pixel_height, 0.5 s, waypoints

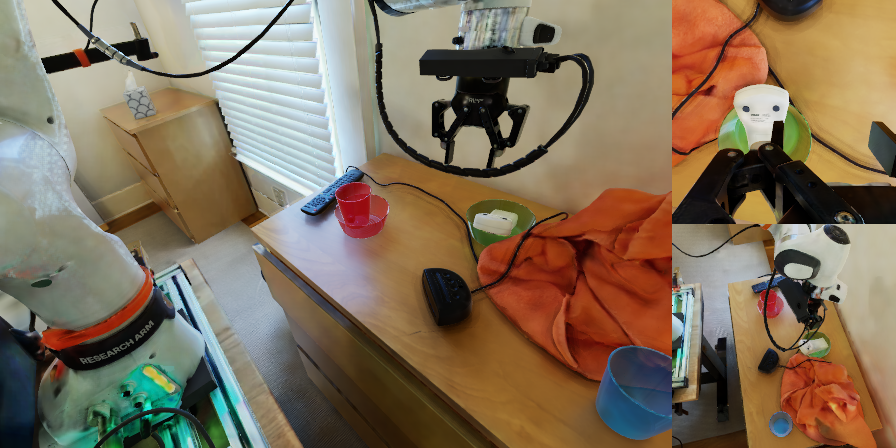R 184 289 503, -10 98 -14, -80 1 61, 66. Camera 464, -9 61 79, 99 15 0

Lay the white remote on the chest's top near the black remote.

R500185122500498500499
